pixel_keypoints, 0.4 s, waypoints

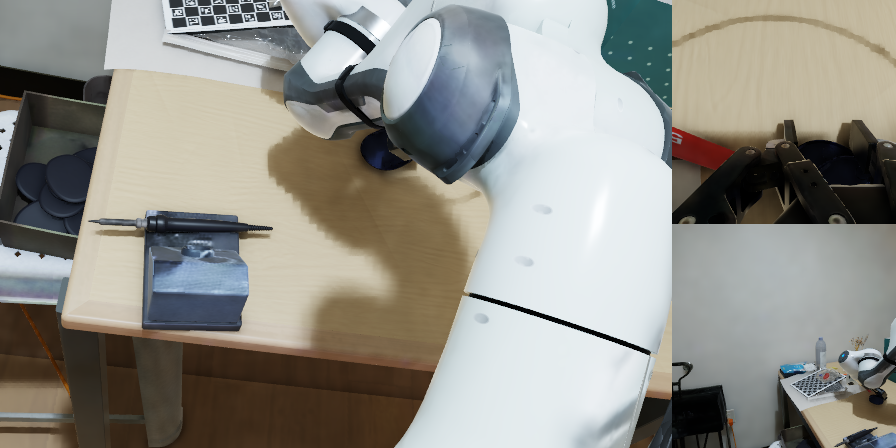R 123 -117 1156, 47 48 74, -3 85 -53, 43. Camera 867, 26 -51 -82

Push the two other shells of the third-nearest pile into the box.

R507297485546354484544402485
